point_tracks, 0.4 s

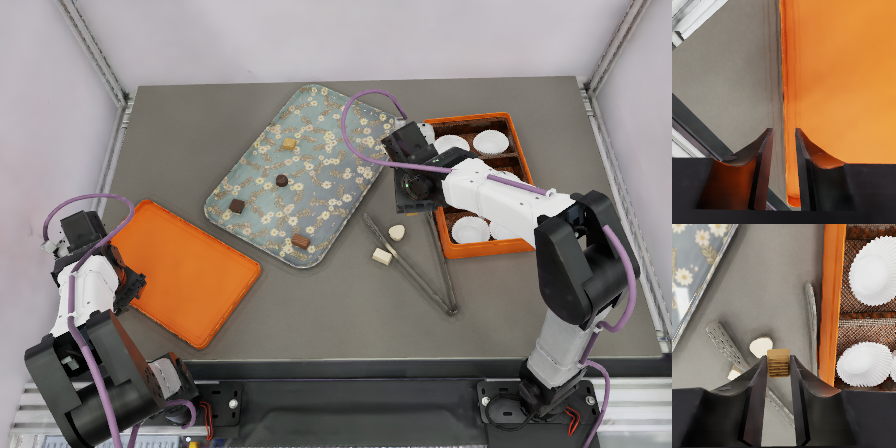R 147 -38 997, 2 -4 100, 100 -9 -2, 22. L -392 142 967, -31 27 91, 54 -74 40, 23. Camera 951, -4 -49 -87
0: (420.6, 204.3, 0.877)
1: (400.7, 205.3, 0.998)
2: (422.5, 203.4, 0.997)
10: (124.0, 289.8, 0.857)
11: (136.0, 290.5, 0.975)
12: (120.1, 308.5, 0.958)

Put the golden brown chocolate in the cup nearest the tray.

0: (439.4, 173.3, 0.896)
1: (416.9, 176.5, 1.016)
2: (434.3, 174.4, 1.016)
10: (124.0, 289.8, 0.857)
11: (136.0, 290.6, 0.975)
12: (120.2, 308.4, 0.958)
